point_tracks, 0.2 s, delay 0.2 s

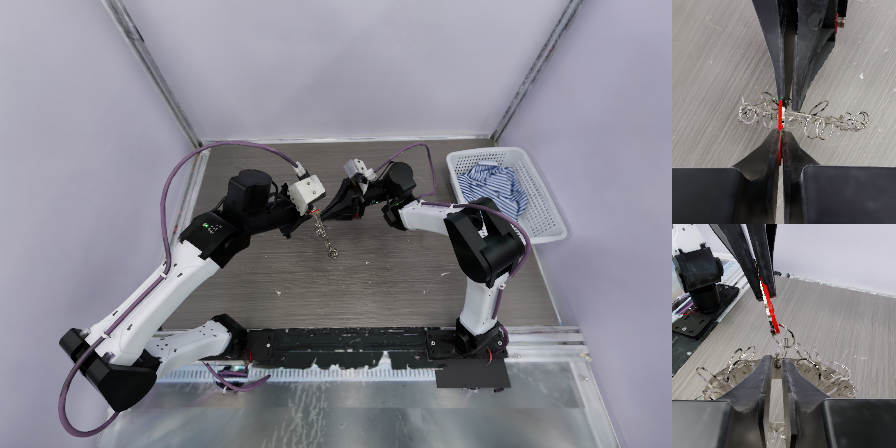R -27 -23 749, -94 28 -21, -35 -80 48, 9. L -64 -25 698, 69 -22 69, 51 82 -25, 3. Camera 856, -3 -49 -87
0: (368.7, 202.0, 0.774)
1: (327.0, 219.2, 0.742)
2: (323.2, 210.2, 0.756)
10: (265.1, 224.7, 0.615)
11: (311.2, 217.5, 0.695)
12: (306.3, 209.4, 0.701)

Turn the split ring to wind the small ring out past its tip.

0: (368.5, 201.6, 0.774)
1: (326.6, 218.5, 0.742)
2: (322.9, 209.3, 0.756)
10: (265.1, 224.7, 0.615)
11: (310.8, 216.9, 0.696)
12: (306.7, 209.9, 0.701)
